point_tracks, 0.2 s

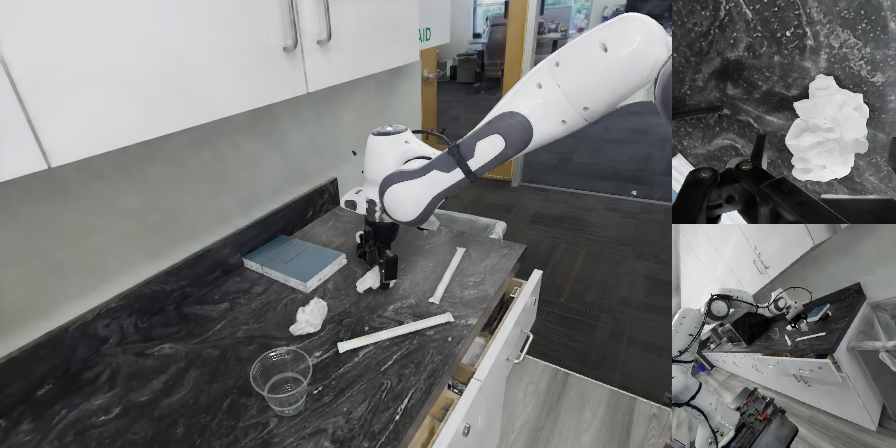R 95 121 919, -1 85 52, 25 51 -83, 87. Camera 562, -11 -89 -45
0: (381.1, 232.6, 0.857)
1: (370.2, 263.1, 0.963)
2: (385.6, 291.8, 0.875)

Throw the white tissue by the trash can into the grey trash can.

0: (381.1, 232.5, 0.857)
1: (370.6, 263.2, 0.962)
2: (385.3, 291.2, 0.877)
